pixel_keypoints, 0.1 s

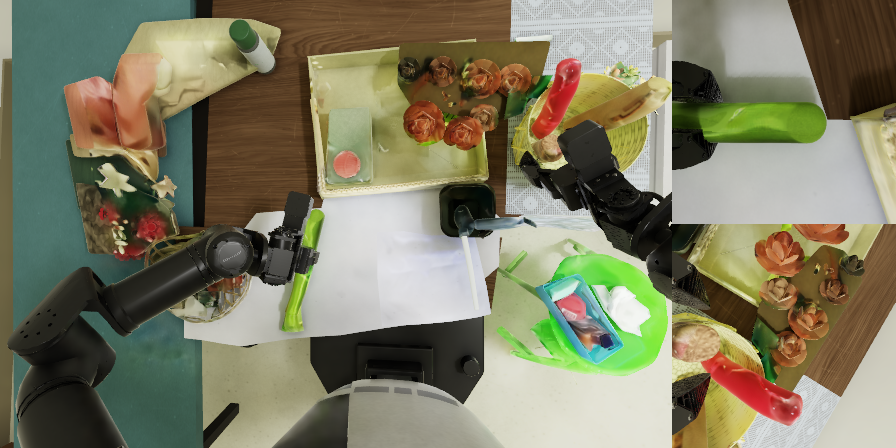R 386 -148 702, 2 -59 81, 80 -47 -36, 66. L -72 71 937, 15 3 99, 96 25 -15, 16. Camera 934, -15 -2 -99

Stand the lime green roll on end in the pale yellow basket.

R743431494686400495736362492 L455546486476545488465541487
